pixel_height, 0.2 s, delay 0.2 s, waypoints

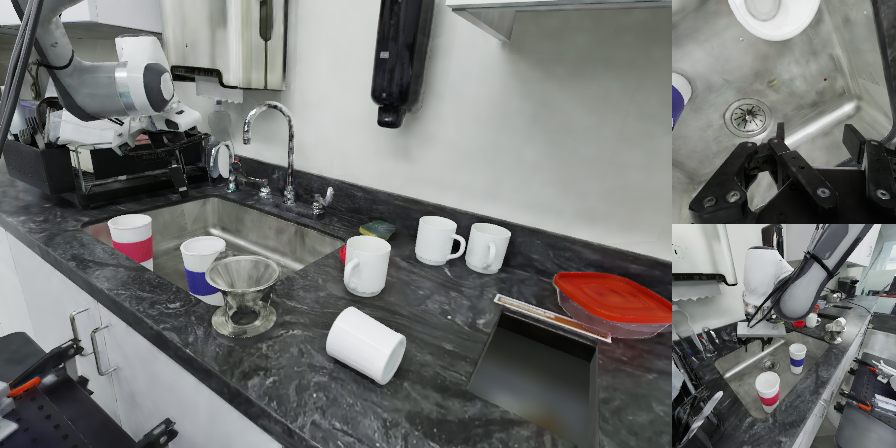R -361 273 875, 10 96 27, -41 -20 89, 59. Camera 498, 3 36 93, 100 -8 0

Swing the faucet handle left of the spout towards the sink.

R216164268528546504526
